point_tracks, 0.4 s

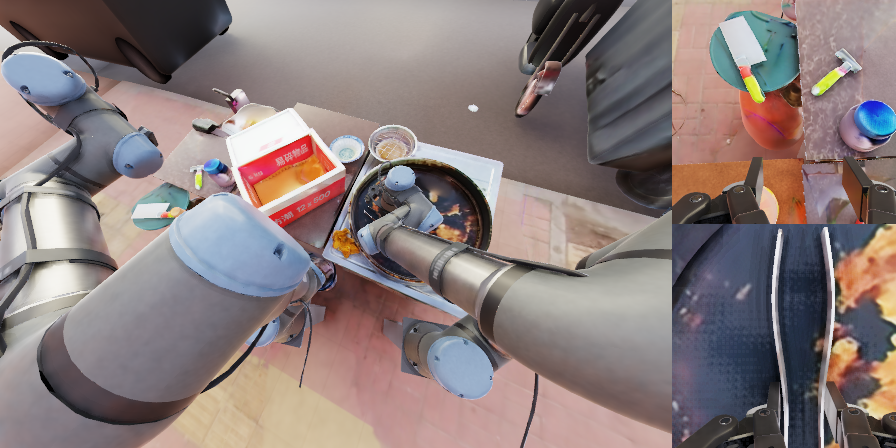R 208 -3 799, 9 41 91, 71 -67 23, 33. L -576 -187 567, -42 12 90, 44 -85 31, 56. Camera 767, -9 -40 -91
0: (389.6, 210.0, 0.689)
1: (380.8, 227.5, 0.793)
2: (388.9, 219.3, 0.804)
10: (120.7, 141.7, 0.459)
11: (154.5, 152.9, 0.579)
12: (135.7, 171.5, 0.556)

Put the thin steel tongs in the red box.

0: (389.8, 205.9, 0.666)
1: (383.4, 221.9, 0.773)
2: (386.5, 218.6, 0.778)
10: (121.9, 162.8, 0.557)
11: (154.8, 172.5, 0.680)
12: (141.5, 190.0, 0.656)
